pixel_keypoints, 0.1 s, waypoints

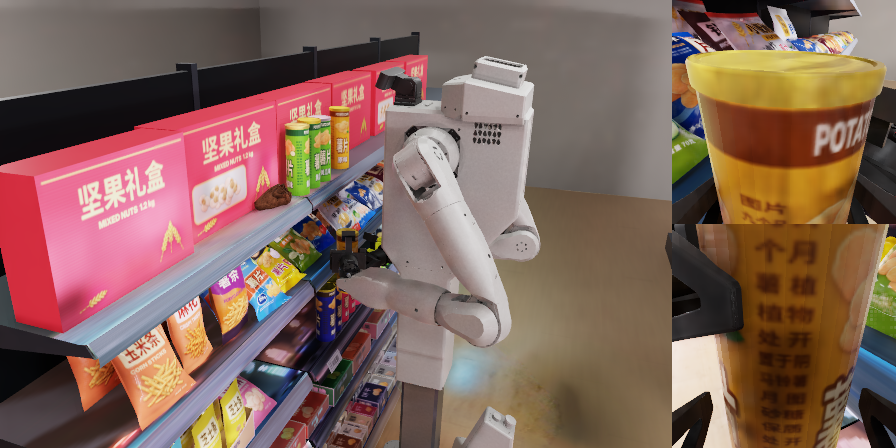R 49 147 1960, -74 23 -63, -67 -27 69, 89. L 37 92 1928, -1 -33 94, 100 -1 1, 68. Camera 1139, 0 -94 -34

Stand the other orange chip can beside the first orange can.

R538553498525575496500558499 L513564500524542500499542500
